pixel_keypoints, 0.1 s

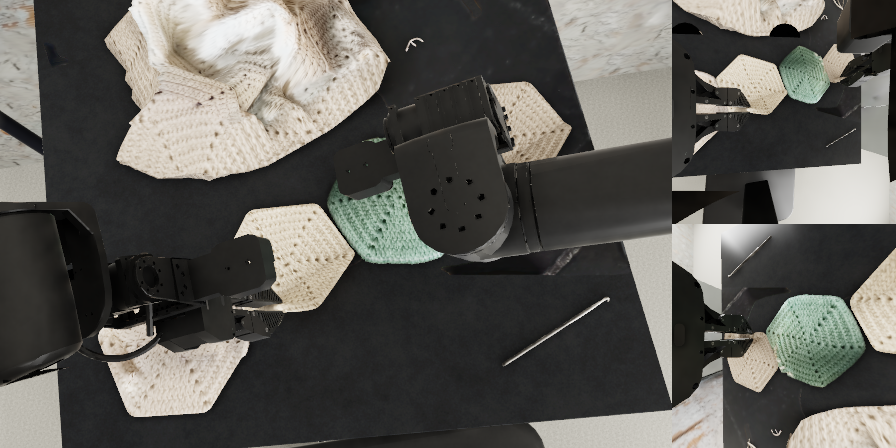R 191 -60 856, 41 16 90, -19 -95 25, 9. L -78 99 825, 41 14 90, 20 95 -24, 9. Camera 859, -7 -28 -96

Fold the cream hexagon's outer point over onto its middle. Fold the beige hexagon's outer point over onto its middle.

R621392495657421495650399491 L357635497428634495422610493
